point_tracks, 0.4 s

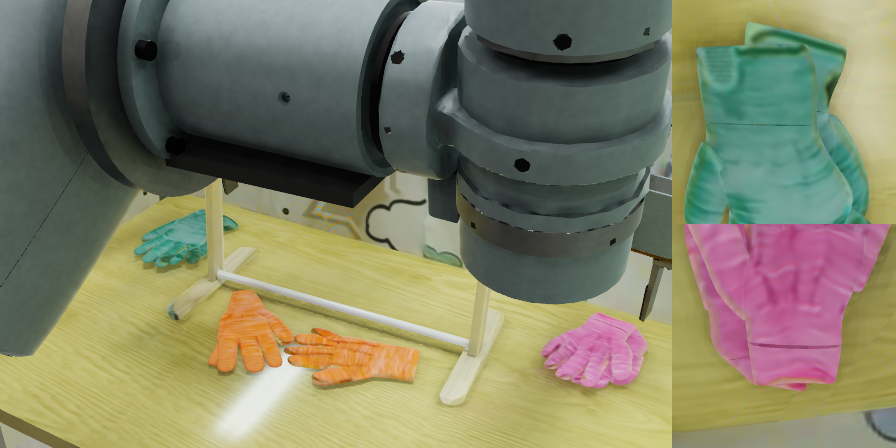R 364 95 1026, 2 87 49, -78 -29 55, 88. L -219 -81 1348, 10 79 60, 82 27 -50, 85. Camera 671, 0 -88 -48
0: (625.5, 215.7, 0.968)
1: (651.5, 309.6, 0.996)
2: (571.9, 281.8, 1.056)
10: (195.9, 117.3, 1.276)
11: (233.1, 185.2, 1.321)
12: (188.6, 170.4, 1.374)

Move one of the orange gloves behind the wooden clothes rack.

0: (621.5, 215.0, 0.970)
1: (647.5, 308.8, 0.998)
2: (568.5, 280.8, 1.058)
10: (195.7, 117.3, 1.276)
11: (232.9, 185.2, 1.321)
12: (188.4, 170.6, 1.374)
